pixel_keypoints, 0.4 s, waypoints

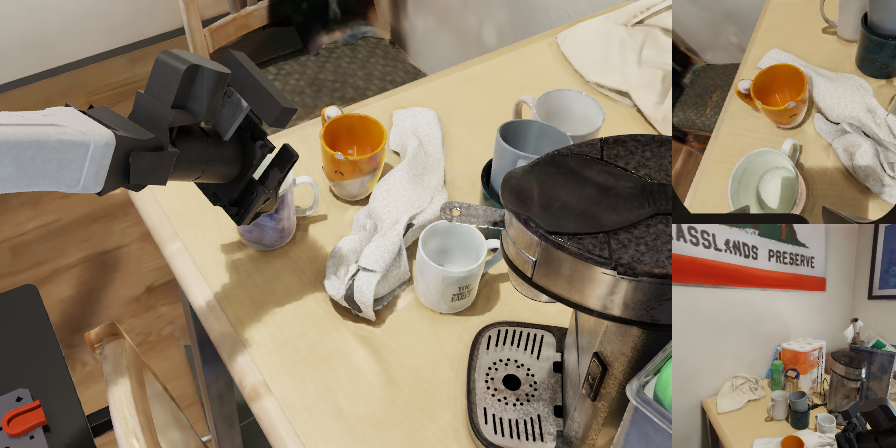R -96 -41 961, 52 -2 85, 63 68 -37, 62. Camera 805, 0 -67 -74

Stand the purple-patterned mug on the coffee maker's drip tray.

R375449535424422527458478533
